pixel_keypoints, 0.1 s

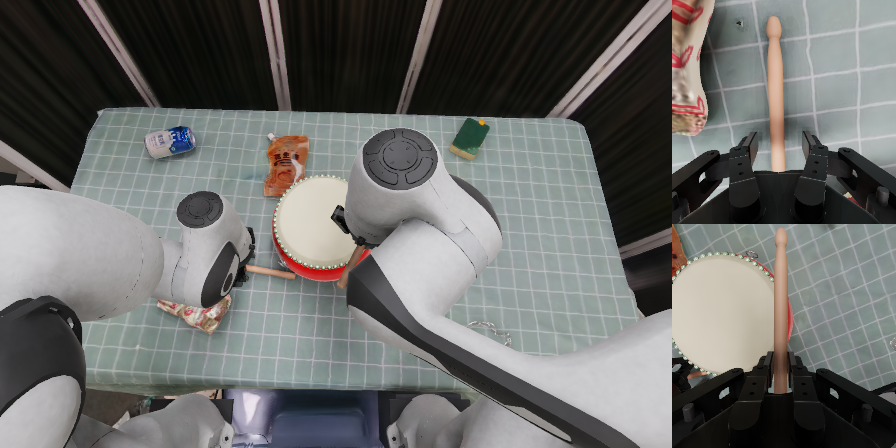R 51 28 654, -2 28 96, 88 45 -11, 14. L -211 98 856, -1 37 93, 19 -91 37, 47. Camera 855, 1 -36 -93

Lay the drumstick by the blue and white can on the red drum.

R517477549509502541519505545 L398539494415540497406584494
